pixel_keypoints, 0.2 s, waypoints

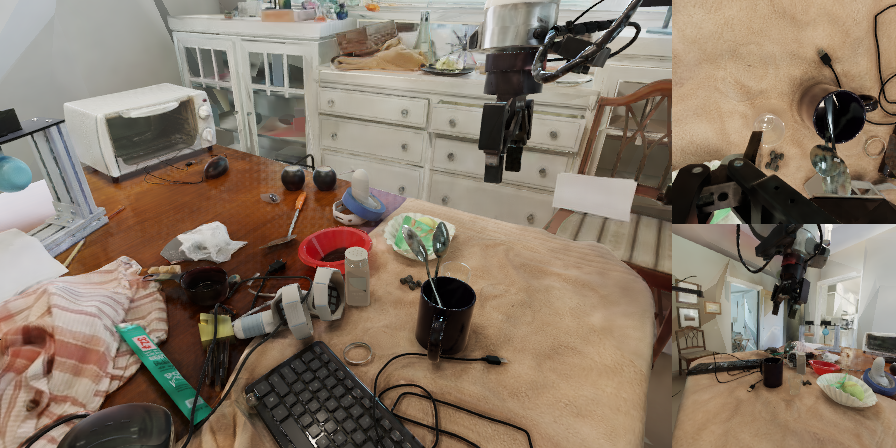R 238 -66 594, 2 95 31, -61 26 -75, 88. Camera 518, -2 -86 -51

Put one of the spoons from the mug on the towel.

R649298485652416501623444510
